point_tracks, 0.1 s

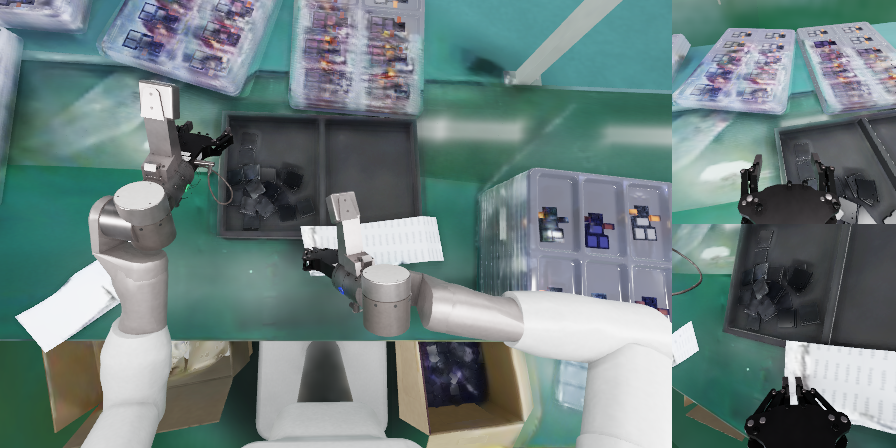R -52 59 651, -49 -17 85, 87 -12 48, 9. L -259 -190 619, 7 -69 72, 99 15 5, 70. Camera 751, 5 -16 -99
0: (339.6, 268.8, 0.549)
1: (305.2, 253.0, 0.644)
2: (317.4, 250.8, 0.658)
10: (182.7, 162.5, 0.533)
11: (230.6, 134.0, 0.622)
12: (185.6, 126.4, 0.617)

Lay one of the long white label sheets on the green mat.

0: (324.2, 288.6, 0.556)
1: (293.7, 268.7, 0.652)
2: (302.3, 267.3, 0.662)
